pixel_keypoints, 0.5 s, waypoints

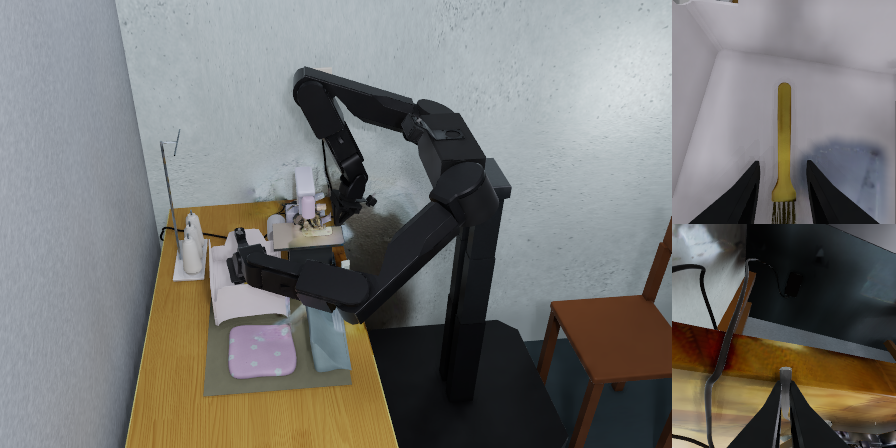R 6 -4 2085, -31 85 43, 40 53 -75, 6. L -247 140 1806, -21 34 92, 94 -19 29, 36. Camera 1188, 0 -83 -56

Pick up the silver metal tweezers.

R518422498511471500515474503 L419541486427556488404563487
